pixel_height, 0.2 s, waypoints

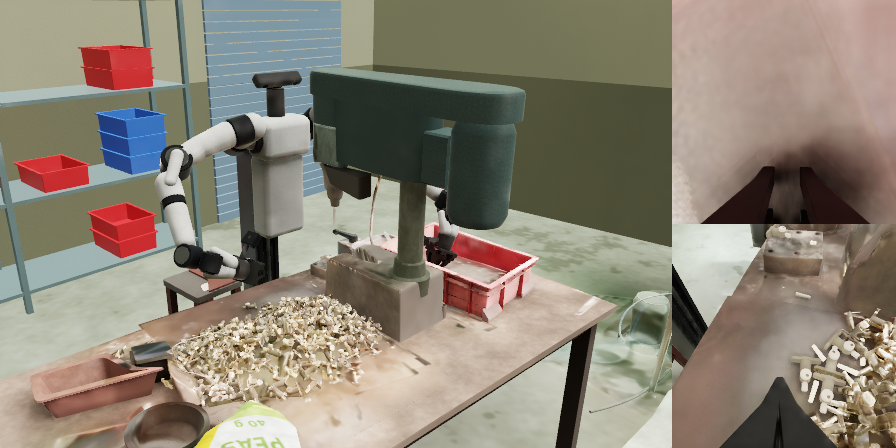R -213 722 1557, 51 46 73, 82 0 -57, 0. L 311 806 1753, -36 92 -13, -36 0 93, 12. Camera 832, 0 34 94, 100 0 0

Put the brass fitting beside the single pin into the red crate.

R262274110 L432272026500500500515
